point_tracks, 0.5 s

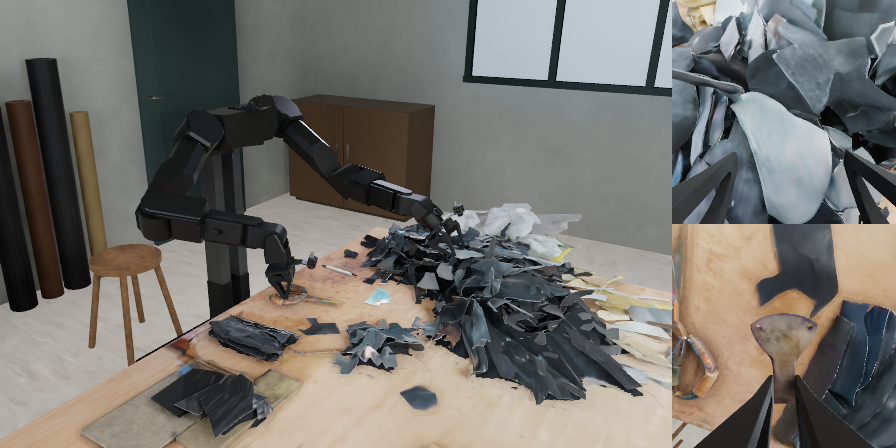R -140 194 1642, 14 93 32, -10 34 -93, 17. L 372 77 1818, 63 77 -14, -50 26 -83, 84. Camera 835, 0 -94 -34
0: (278.0, 254.2, 1.603)
1: (286.8, 290.9, 1.659)
2: (284.4, 296.8, 1.625)
10: (431.5, 219.4, 1.835)
11: (451.2, 254.4, 1.775)
12: (462.4, 244.3, 1.861)

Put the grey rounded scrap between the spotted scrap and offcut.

0: (277.9, 254.3, 1.603)
1: (286.6, 291.4, 1.656)
2: (284.5, 296.5, 1.627)
10: (430.2, 221.8, 1.839)
11: (450.2, 256.6, 1.785)
12: (460.4, 247.0, 1.863)
